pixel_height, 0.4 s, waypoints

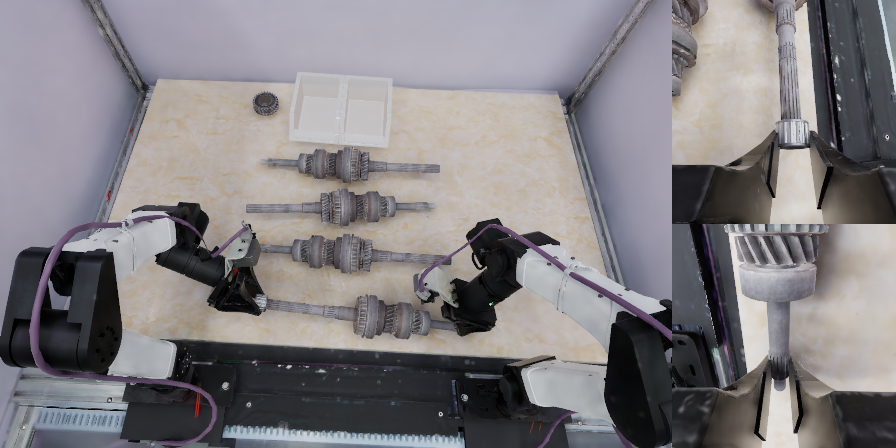R 245 814 197, -41 88 -22, 6 26 96, 17. L -146 767 234, 85 47 -24, -8 -34 -94, 31. Camera 840, 0 89 46, 100 0 0

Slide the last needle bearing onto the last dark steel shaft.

R459327028499502498483 L290297063505491498489
